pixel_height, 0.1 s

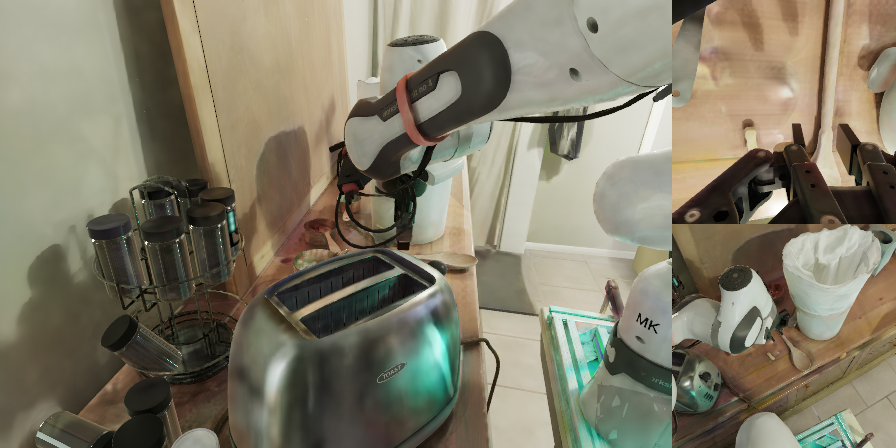R 114 355 680, 4 97 25, 16 -26 95, 30. Camera 426, -1 43 90, 100 2 0

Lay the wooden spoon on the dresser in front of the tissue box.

R405238066503504500501
